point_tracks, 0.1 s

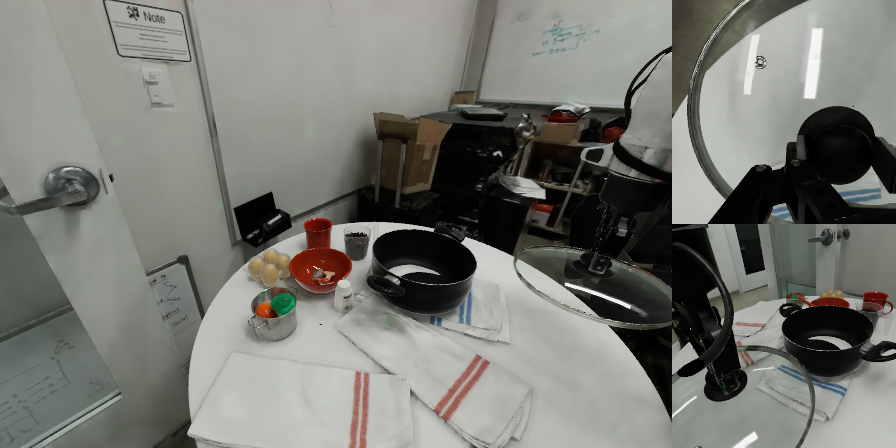R 481 68 521, 1 89 46, -63 36 -68, 47. Camera 480, 1 -89 -46
0: (626.0, 200.6, 0.466)
1: (596.4, 253.1, 0.544)
2: (596.3, 269.3, 0.498)

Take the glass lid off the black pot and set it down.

0: (622.9, 225.6, 0.488)
1: (593.2, 277.5, 0.552)
2: (593.4, 284.1, 0.534)
